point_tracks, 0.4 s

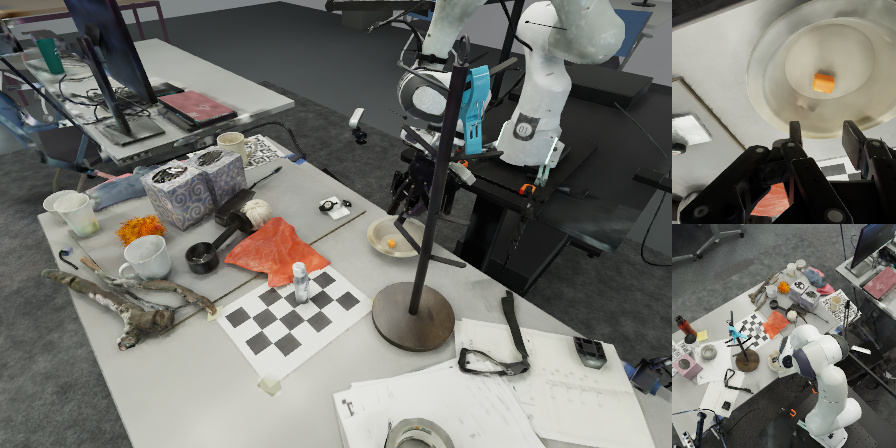R 147 -21 921, -43 79 44, 38 60 -70, 37. Camera 657, 0 -77 -64
0: (422.0, 173.7, 0.868)
1: (390.5, 208.7, 0.941)
2: (402.0, 222.3, 0.901)

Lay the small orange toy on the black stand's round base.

0: (423.7, 172.7, 0.872)
1: (393.9, 208.7, 0.946)
2: (405.9, 221.8, 0.905)
